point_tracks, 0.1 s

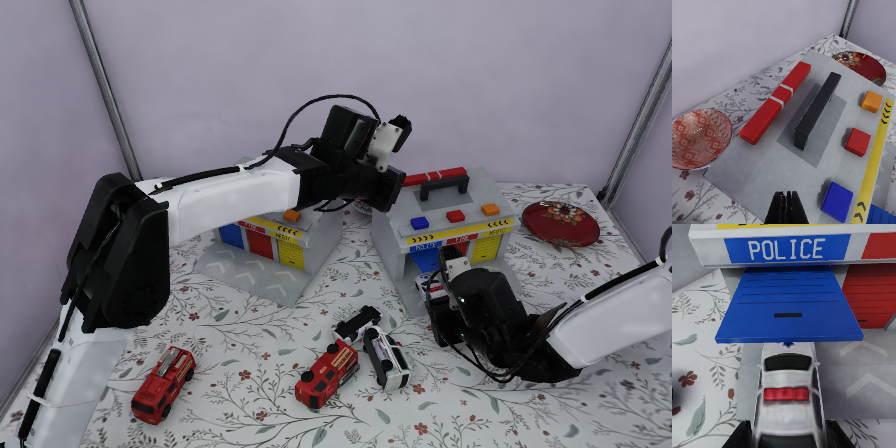R 182 137 779, -22 -13 97, 96 -19 19, 39. L 103 -68 787, 61 -1 79, 71 44 -54, 0. Camera 657, -1 -77 -64
0: (478.4, 328.4, 0.663)
1: (426.2, 307.7, 0.774)
2: (457.6, 300.1, 0.785)
10: (355.2, 180.3, 0.692)
11: (399.6, 187.0, 0.782)
12: (390.6, 182.4, 0.793)

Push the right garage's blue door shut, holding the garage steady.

0: (477.8, 327.0, 0.663)
1: (436.0, 302.9, 0.777)
2: (446.7, 300.3, 0.781)
10: (354.2, 182.3, 0.695)
11: (398.4, 189.6, 0.784)
12: (389.4, 185.0, 0.795)
